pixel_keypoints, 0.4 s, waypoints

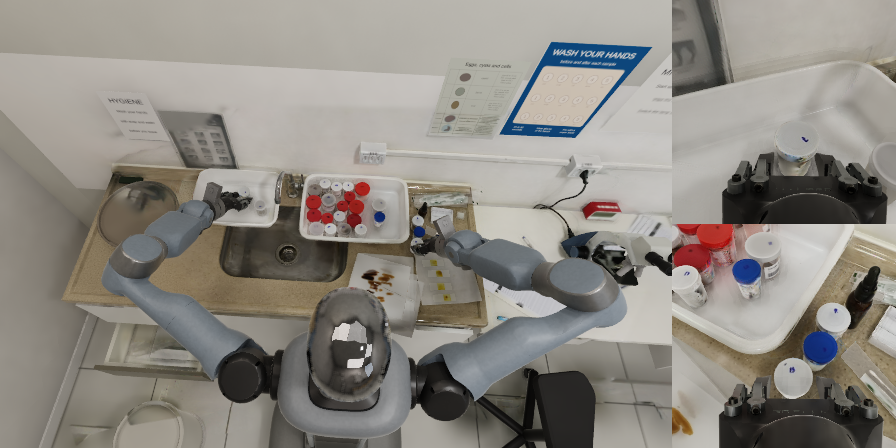R 285 71 1353, -23 3 97, 89 -39 23, 49. L -341 -104 1477, 32 -26 91, 90 39 -20, 46. Camera 1268, 1 -48 -88

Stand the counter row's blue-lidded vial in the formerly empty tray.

R604520462578522468600514466 L379473440408468443389456445
